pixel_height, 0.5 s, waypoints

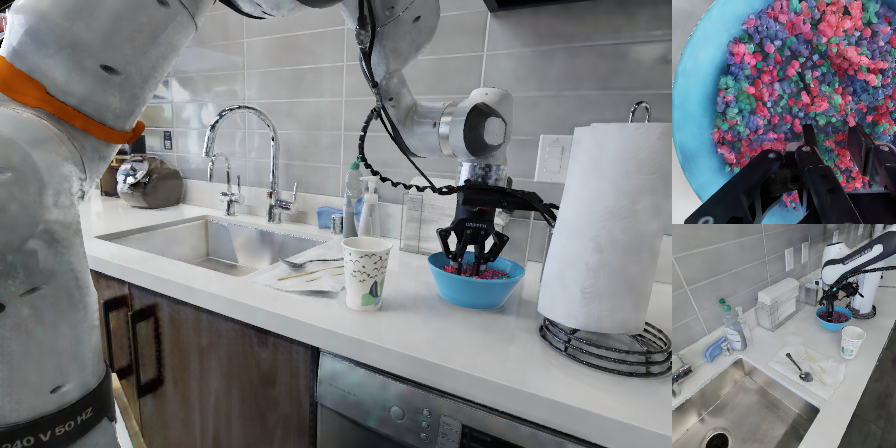R 265 257 718, -4 100 -6, -100 -4 3, 29. Camera 294, 1 22 98, 100 -3 0

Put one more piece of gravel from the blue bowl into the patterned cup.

R468276035498501496499
